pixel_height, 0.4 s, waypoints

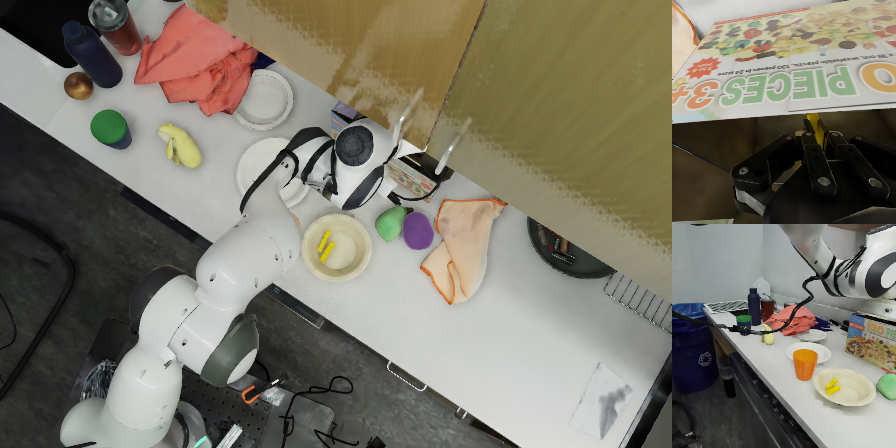R 168 1335 483, 40 83 38, -72 3 69, 11. Camera 1460, 0 98 20, 100 0 0

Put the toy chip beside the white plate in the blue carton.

R415133065489500515492
